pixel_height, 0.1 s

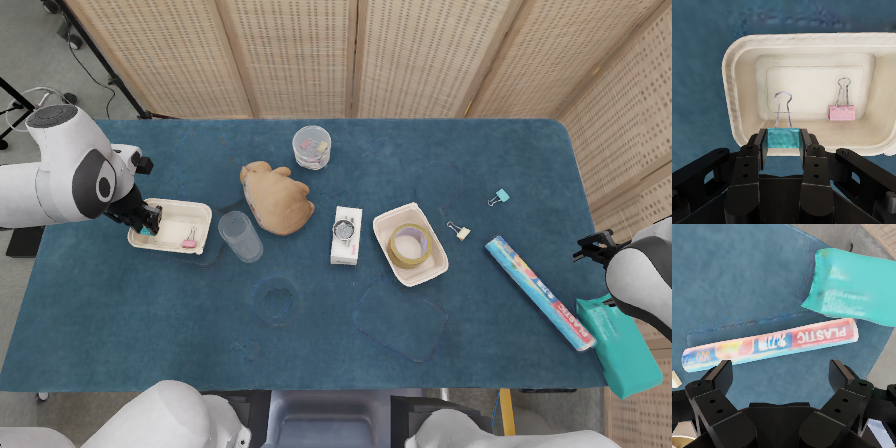R 495 683 158, 1 100 -1, 41 -1 -91, 85. L -431 768 297, -2 99 -17, 99 0 -12, 28. Camera 856, 0 93 37, 100 0 0

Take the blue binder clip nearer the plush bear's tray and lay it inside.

R593279174500500500501 L151228067500499500472
